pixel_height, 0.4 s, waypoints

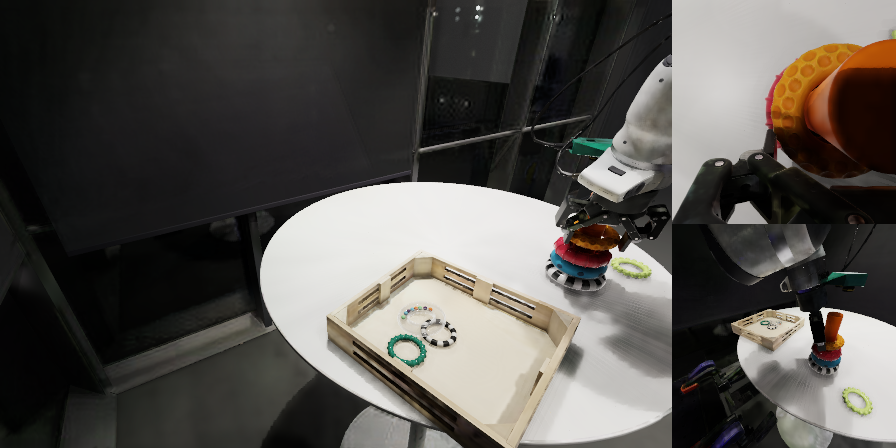R 478 344 529, 13 94 30, 92 0 -39, 83. Camera 444, -2 47 88, 100 4 0

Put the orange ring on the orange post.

R589246094500500500505
